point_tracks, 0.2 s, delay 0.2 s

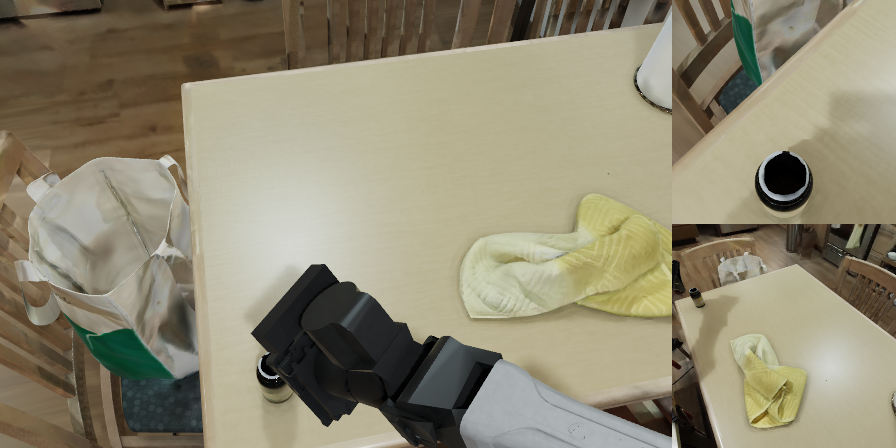R -23 181 673, -56 7 82, 59 -66 46, 37. Camera 797, 0 -56 -83
0: (381.1, 399.1, 0.574)
1: (301.1, 400.0, 0.660)
2: (330.8, 361.4, 0.686)

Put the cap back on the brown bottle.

0: (334.9, 375.3, 0.601)
1: (267.4, 376.3, 0.690)
2: (291.8, 346.4, 0.711)
